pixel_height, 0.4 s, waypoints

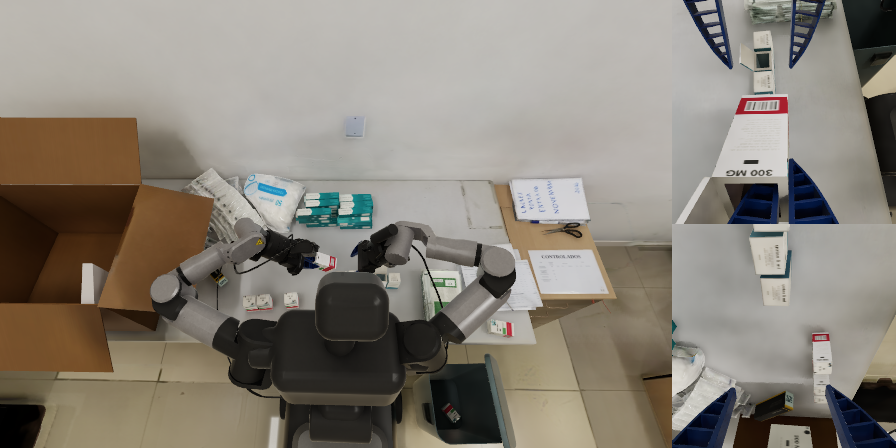R 45 1149 463, -44 89 10, -4 9 -99, 65. L -84 1106 446, 67 74 -5, -8 0 -100, 6. Camera 1429, -1 88 48, 100 1 0

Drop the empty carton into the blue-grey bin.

R339259348491502523501 L315265322500500500496
